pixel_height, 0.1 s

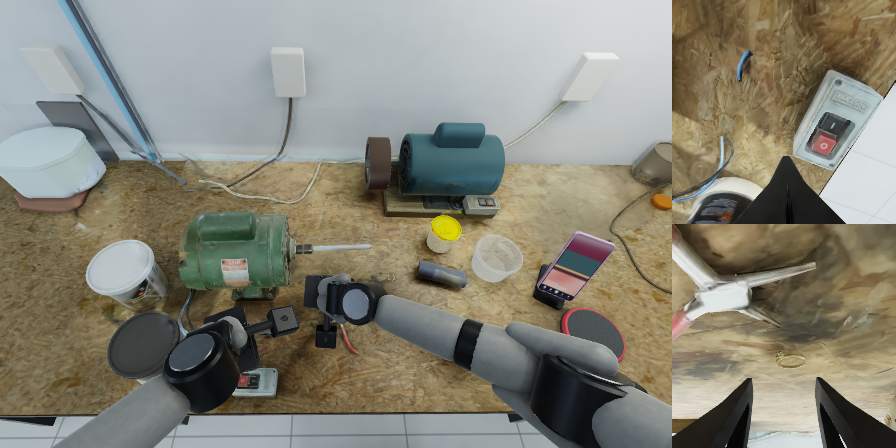R 3 693 328, 5 87 49, -100 1 7, 39. L -156 609 166, 2 99 10, 36 9 -93, 0. Camera 721, 2 80 60, 100 -2 0

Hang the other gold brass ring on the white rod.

R330290029500500501501 L243352112
